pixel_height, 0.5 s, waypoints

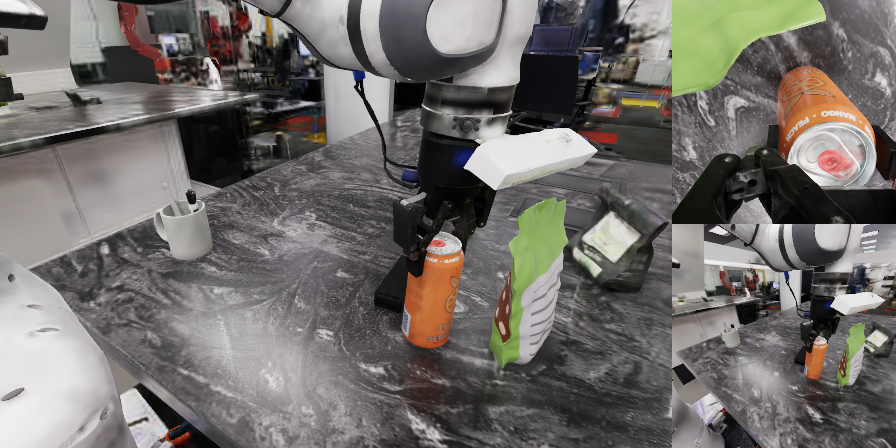R 122 266 399, -3 100 2, -86 -2 -50, 67. Camera 397, -1 47 88, 100 3 0

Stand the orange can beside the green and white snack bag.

R446264129498499497460
